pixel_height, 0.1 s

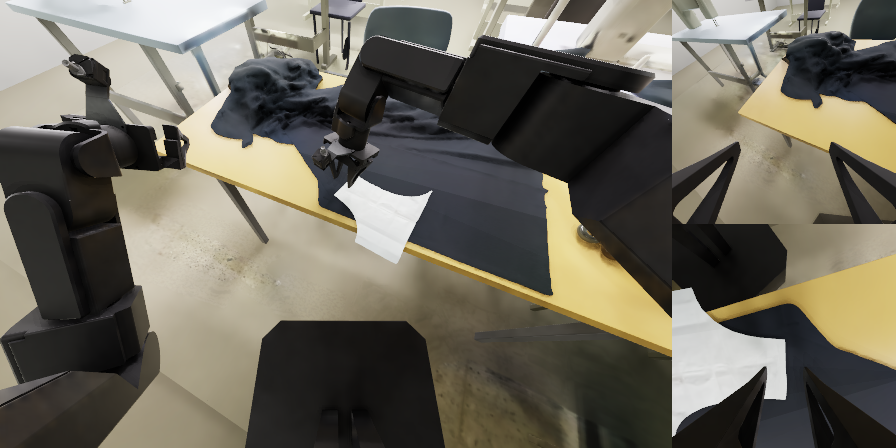R 17 379 342, -16 97 -18, -76 -1 65, 41. L -333 259 329, -11 53 84, 99 16 3, 99. Base. Camera 413, 0 87 50, 100 0 0

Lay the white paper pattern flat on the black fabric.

R342185018497501501499 L155139154500500500500 B500500500
